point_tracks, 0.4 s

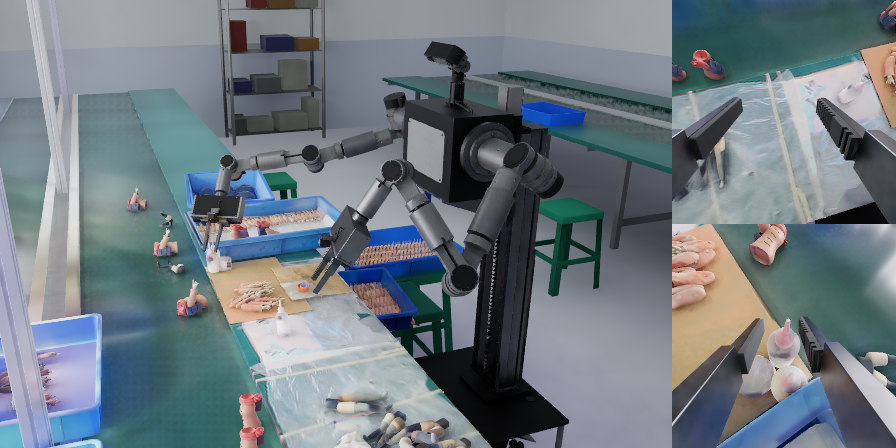R -395 75 2073, -11 91 -39, -98 -5 17, 30. L -43 132 1506, -54 80 25, -9 -35 93, 62. Camera 869, 0 -94 -34
0: (217.4, 213.1, 2.119)
1: (218.1, 248.2, 2.068)
2: (202.9, 247.3, 2.077)
10: (345.7, 239.8, 1.476)
11: (315.9, 274.0, 1.544)
12: (318.2, 289.6, 1.468)

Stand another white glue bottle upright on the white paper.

0: (217.3, 213.2, 2.119)
1: (213.3, 248.0, 2.071)
2: (207.3, 247.6, 2.074)
10: (345.6, 239.8, 1.476)
11: (315.9, 274.1, 1.544)
12: (318.2, 289.6, 1.468)
